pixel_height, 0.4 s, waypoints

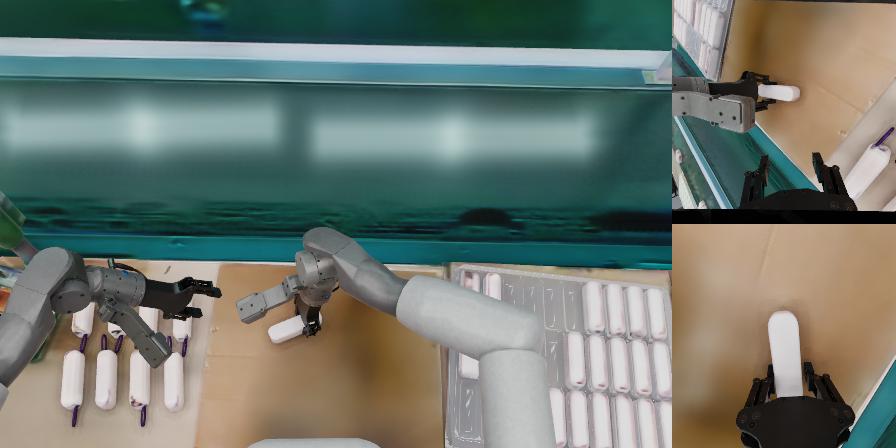R -53 1168 375, -16 98 -7, -35 0 93, 35. L -226 1047 369, 67 73 12, -64 65 -40, 54. Camera 1197, 1 89 45, 100 -1 0

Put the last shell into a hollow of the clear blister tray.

R303320038500499500465 L205303150500500500501
